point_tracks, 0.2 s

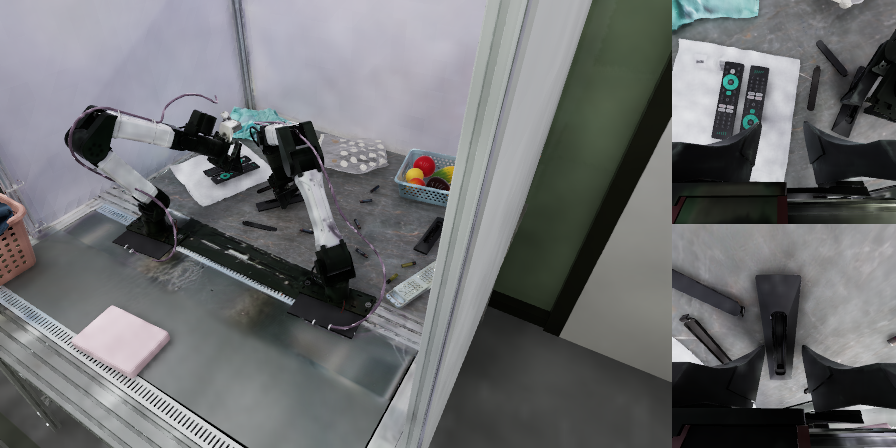R -178 -81 1494, 24 68 69, 38 58 -72, 57. L -345 -196 1509, 54 9 84, 74 42 -52, 70. Camera 902, 0 -77 -64
0: (270.3, 172.2, 1.412)
1: (279.3, 193.4, 1.522)
2: (286.2, 206.0, 1.467)
10: (205.8, 158.1, 1.408)
11: (242.1, 170.6, 1.485)
12: (225.5, 161.1, 1.532)

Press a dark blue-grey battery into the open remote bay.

0: (271.4, 161.4, 1.381)
1: (279.2, 181.1, 1.497)
2: (286.3, 195.6, 1.446)
10: (207.7, 167.1, 1.396)
11: (246.5, 178.6, 1.457)
12: (232.8, 167.5, 1.513)
